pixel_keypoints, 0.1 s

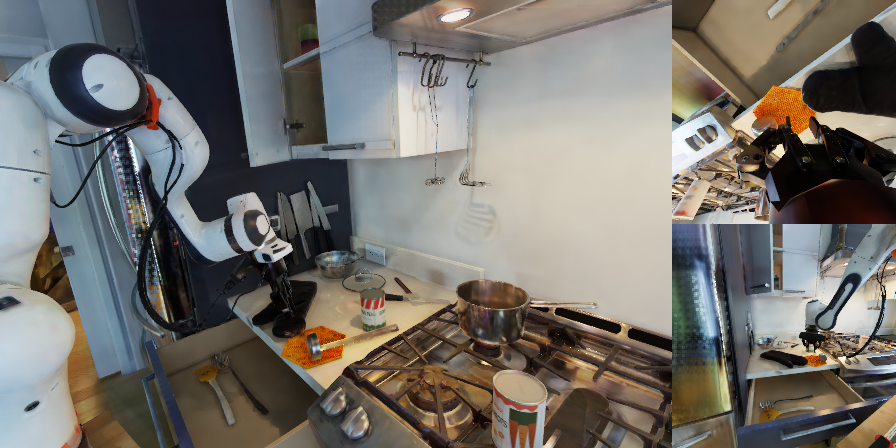R -129 243 917, 33 92 23, -2 -24 97, 39. Camera 552, -8 -97 -24

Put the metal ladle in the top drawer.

R451574483470637486468620494
